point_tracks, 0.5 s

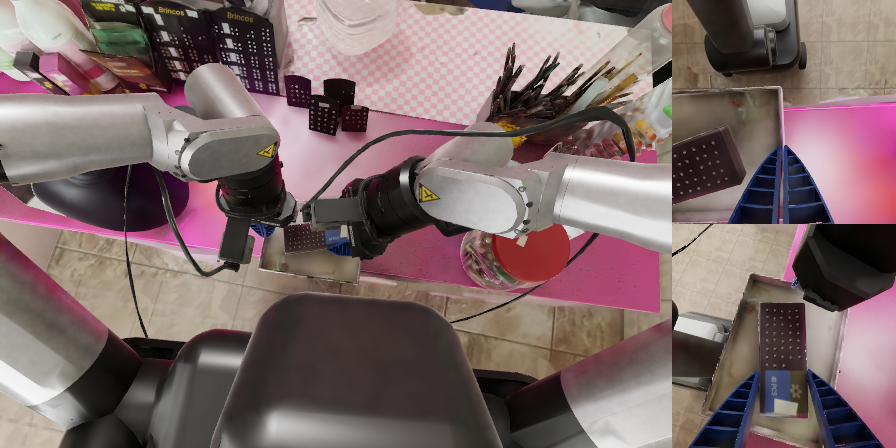R -5 16 630, -54 26 80, -13 -97 22, 47. L -128 12 653, -5 48 88, -99 -15 3, 3. Camera 718, 0 -21 -98
0: (376.0, 214.0, 0.534)
1: (335.6, 251.9, 0.623)
2: (330.5, 214.7, 0.637)
10: (255.4, 193.9, 0.548)
11: (258.9, 229.7, 0.653)
12: (271.2, 231.6, 0.652)

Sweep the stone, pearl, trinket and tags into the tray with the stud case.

0: (382.7, 205.1, 0.519)
1: (339.6, 242.5, 0.609)
2: (335.0, 208.9, 0.621)
10: (255.5, 193.9, 0.548)
11: (259.7, 229.8, 0.653)
12: (270.6, 231.5, 0.652)
